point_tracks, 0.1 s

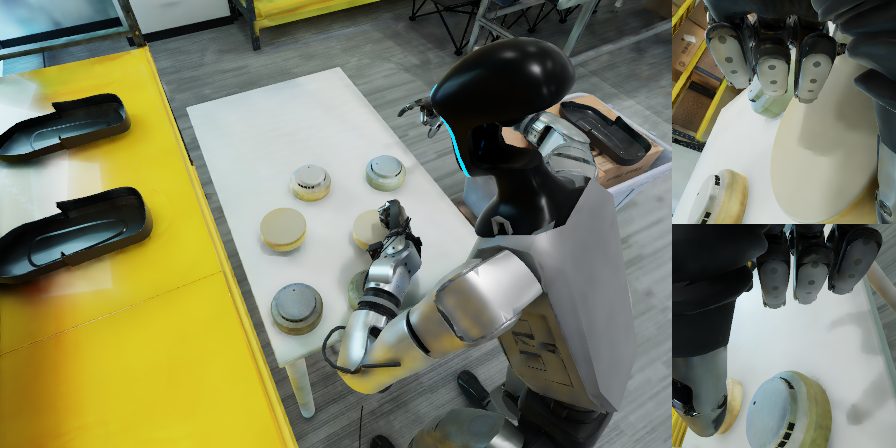R 186 -218 897, -65 76 8, 58 56 -59, 82, tips -18 -50 140, -19 -155 136, 1 -81 89, 15 -83 88, 31 -86 81. L 87 17 811, -59 14 80, 55 -65 52, 85, tips -19 52 140, -20 158 132, 2 85 88, 16 85 86, 31 91 82. Camera 660, 0 -61 -79
0: (453.2, 86.6, 0.887)
1: (402.5, 118.9, 0.927)
2: (434.2, 137.8, 0.867)
3: (-0.018, -0.050, 0.140)
4: (-0.019, -0.155, 0.136)
5: (0.001, -0.081, 0.089)
6: (0.015, -0.083, 0.088)
7: (0.031, -0.086, 0.081)
10: (422.9, 223.6, 0.715)
11: (390.7, 215.7, 0.838)
12: (365.4, 249.4, 0.784)
13: (-0.019, 0.052, 0.140)
14: (-0.020, 0.158, 0.132)
15: (0.002, 0.085, 0.088)
16: (0.016, 0.085, 0.086)
17: (0.031, 0.091, 0.082)

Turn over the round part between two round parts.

0: (453.2, 86.7, 0.887)
1: (402.4, 119.0, 0.927)
2: (434.2, 137.9, 0.867)
10: (421.4, 225.2, 0.719)
11: (389.1, 215.1, 0.841)
12: (363.1, 248.5, 0.787)
